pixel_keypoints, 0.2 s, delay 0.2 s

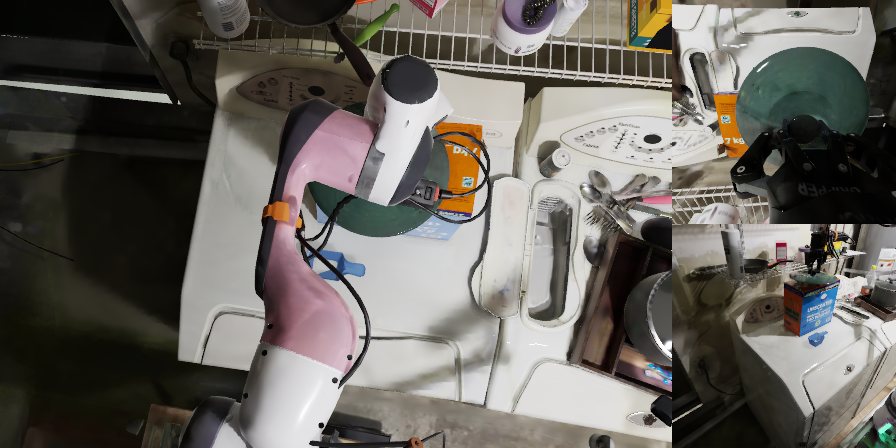R 74 -100 1109, -3 21 98, -99 -16 0, 56. Camera 1401, 0 -22 -98

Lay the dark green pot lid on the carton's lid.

R572368525575406522554401523
